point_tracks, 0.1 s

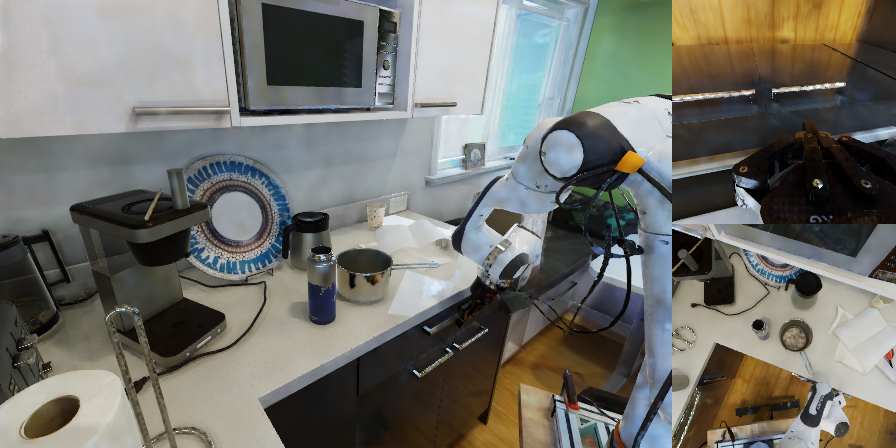R 381 302 992, -35 83 44, -79 0 -62, 0. Camera 551, 0 -93 -36
0: (481.8, 294.0, 0.939)
1: (462.3, 322.1, 0.998)
2: (458.6, 323.4, 0.986)

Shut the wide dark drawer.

0: (478.8, 291.0, 0.955)
1: (459.8, 318.9, 1.014)
2: (456.1, 320.0, 1.002)
